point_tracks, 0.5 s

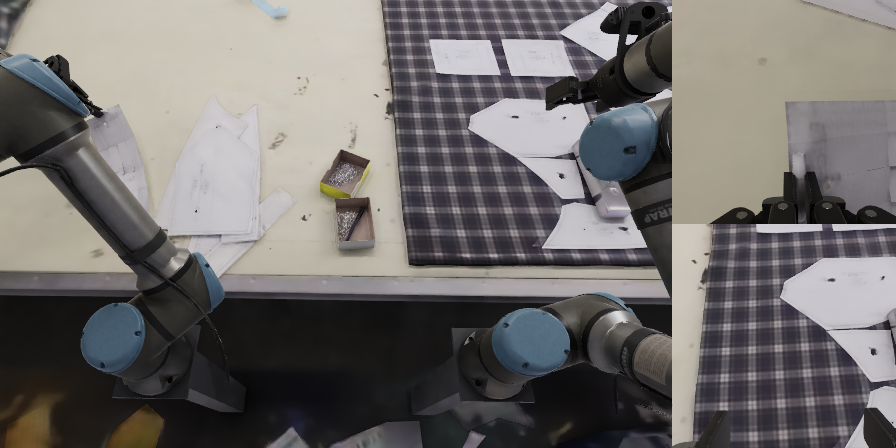R 430 -214 718, 0 0 100, 100 4 0, 87. L -696 -327 1151, 43 20 88, 31 88 -35, 8. Camera 925, 1 -50 -86
0: (619.9, 82.1, 0.598)
1: (543.0, 105.0, 0.718)
2: (602.0, 107.3, 0.718)
10: (53.8, 91.6, 1.046)
11: (97.8, 115.8, 1.146)
12: (96.9, 108.2, 1.156)

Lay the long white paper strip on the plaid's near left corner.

10: (79.8, 78.7, 1.077)
11: (118.3, 105.3, 1.179)
12: (117.3, 100.7, 1.187)
